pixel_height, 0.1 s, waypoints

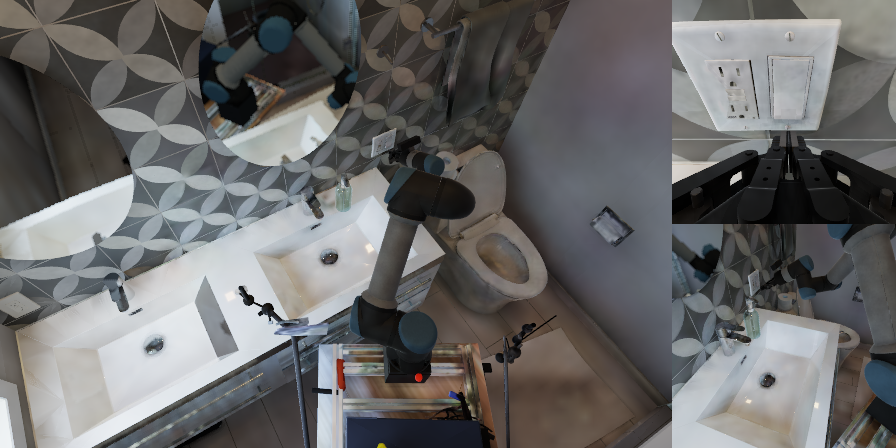R 238 1356 1209, -42 55 72, 87 0 50, 1. Camera 1472, 0 85 53, 100 0 0

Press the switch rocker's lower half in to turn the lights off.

R392150124500501500499
